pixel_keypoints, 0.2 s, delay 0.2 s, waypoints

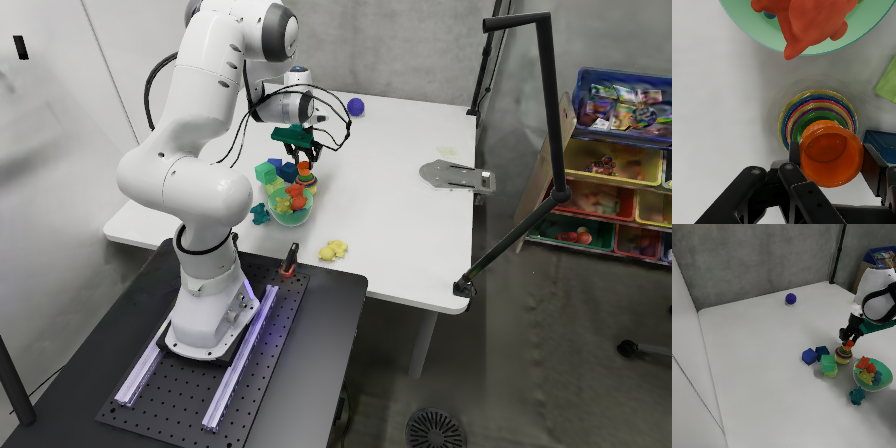R -111 -206 1411, 0 71 70, -92 -28 29, 51. Camera 940, -1 -73 -69

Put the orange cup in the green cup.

R467370507476417506462412504
